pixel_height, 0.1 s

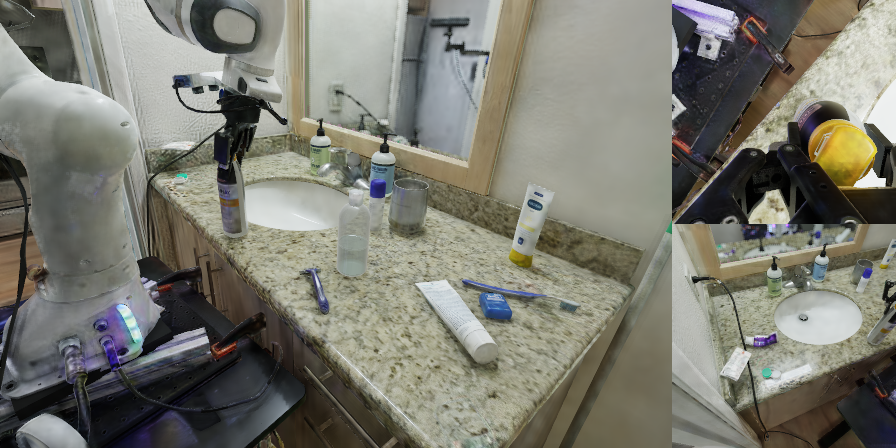R -214 231 714, -28 96 4, 18 1 98, 50. Camera 382, 1 44 90, 100 -3 0

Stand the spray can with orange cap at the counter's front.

R231173147501502497461
